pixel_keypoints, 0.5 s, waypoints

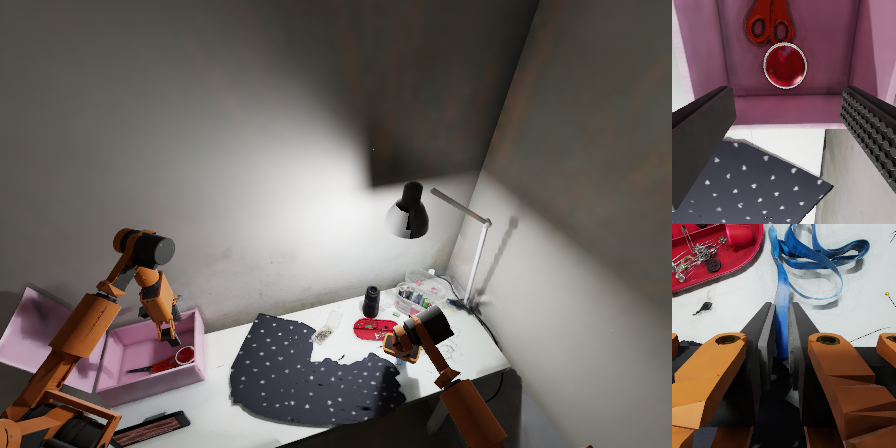R 182 369 902, 16 46 87, 92 26 -30, 8. L -416 282 837, -2 76 64, -30 -62 73, 65. Base. Camera 890, 1 -77 -64

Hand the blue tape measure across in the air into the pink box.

R555673392543679405551680414 L347622478365648473357681488 B500500500
